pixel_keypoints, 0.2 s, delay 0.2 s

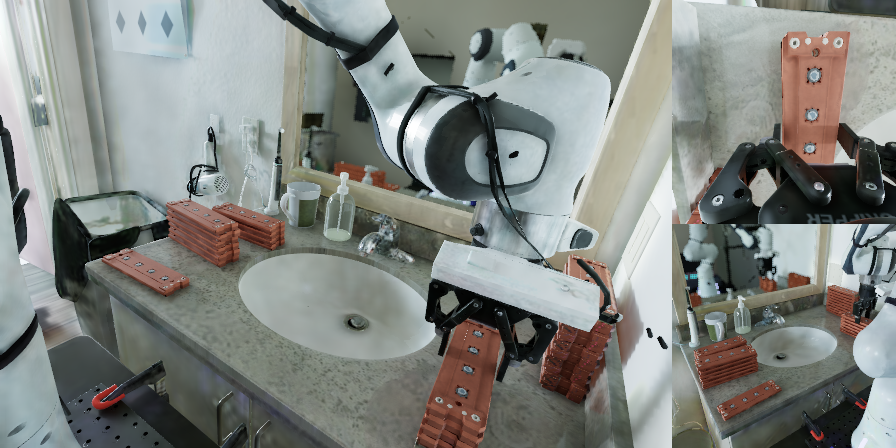R 172 174 451, -11 92 38, -86 -27 42, 67. Camera 401, 11 -92 -38

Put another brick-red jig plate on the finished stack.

R659582499672727496598680502
